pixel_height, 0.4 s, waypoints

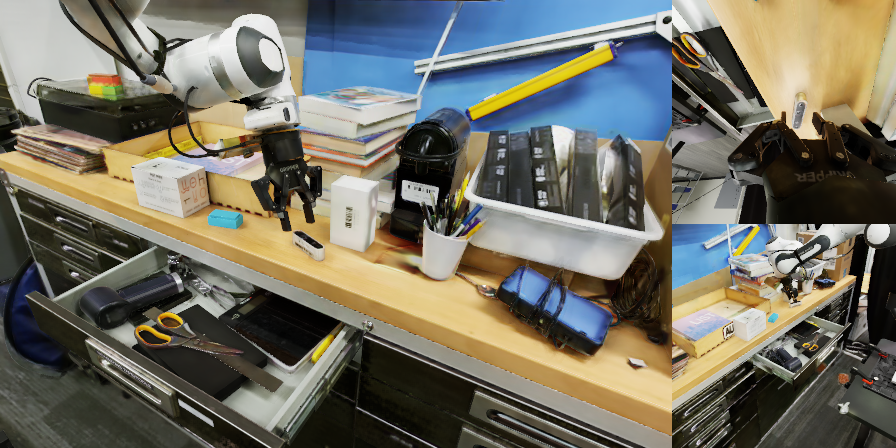R -58 333 627, 22 94 -27, 76 1 65, 51. Camera 730, 2 47 88, 100 -4 0

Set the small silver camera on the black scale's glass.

R303238365501500500499
